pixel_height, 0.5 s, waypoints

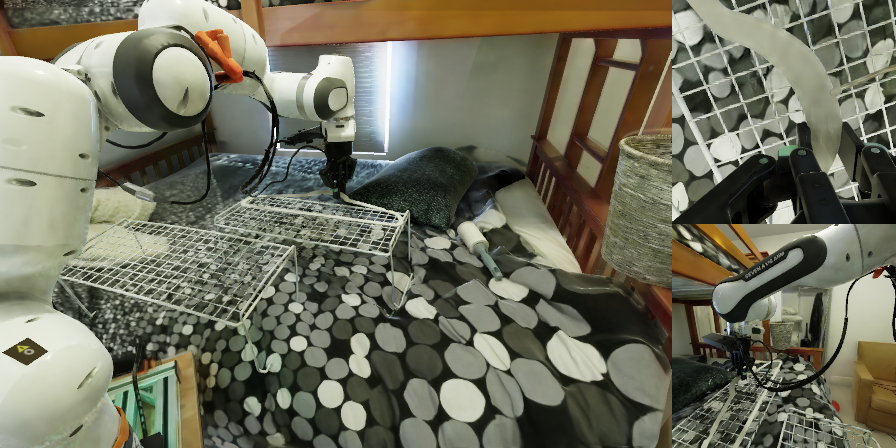R -11 376 849, -3 100 4, 65 -1 76, 23. Camera 626, -3 49 87, 100 5 0

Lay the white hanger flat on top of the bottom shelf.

R324201198495504499477
